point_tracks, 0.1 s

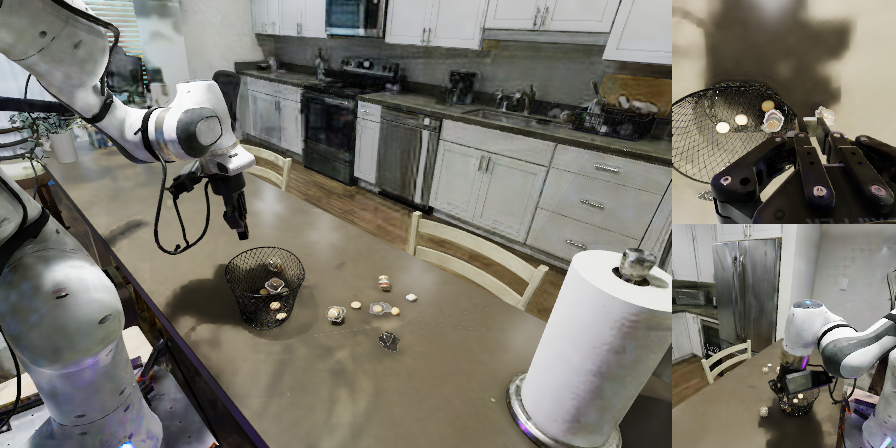R -222 20 886, 14 86 49, -8 -49 87, 15. Camera 590, 4 -88 -47
0: (229.2, 186.9, 0.827)
1: (242.3, 236.2, 0.871)
2: (244.4, 228.8, 0.902)

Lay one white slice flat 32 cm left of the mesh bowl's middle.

0: (217.7, 182.4, 0.854)
1: (229.0, 230.1, 0.901)
2: (231.0, 225.1, 0.923)
